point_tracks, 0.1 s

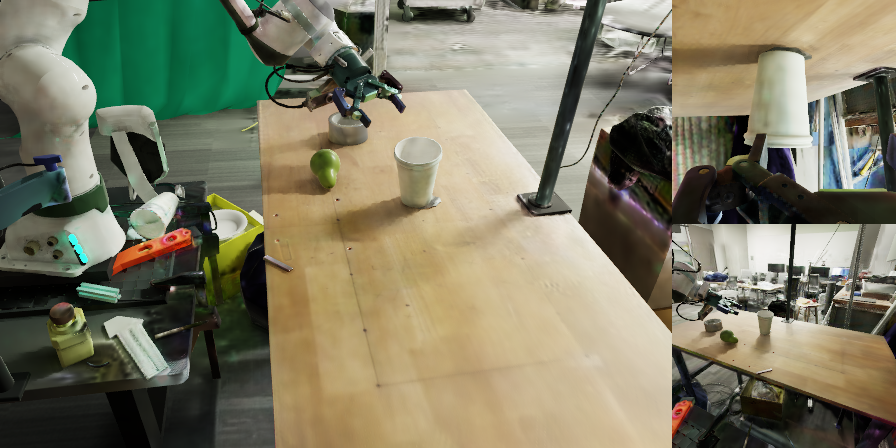R 106 -219 1133, 54 78 -32, 82 -40 41, 85. Camera 612, 0 -81 -59
0: (355.2, 78.1, 1.171)
1: (367.1, 126.6, 1.111)
2: (406.5, 110.3, 1.154)

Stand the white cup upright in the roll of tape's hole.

0: (366.0, 83.4, 1.165)
1: (369.9, 133.4, 1.106)
2: (413.9, 119.5, 1.138)
